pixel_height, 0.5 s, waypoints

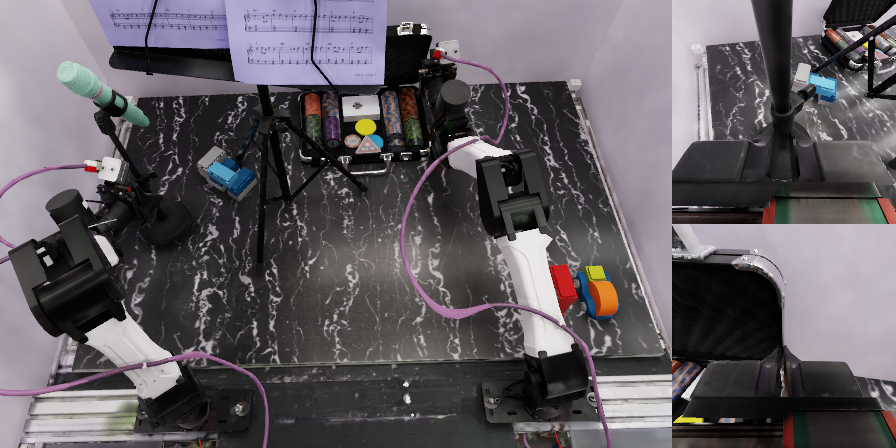R 173 808 903, -16 -19 97, 99 -2 16, 5. L -408 857 583, 35 26 90, 94 -11 -33, 15. Camera 945, -3 86 51, 100 4 0

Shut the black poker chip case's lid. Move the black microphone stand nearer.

R425064135497500502495 L150186124514508508485
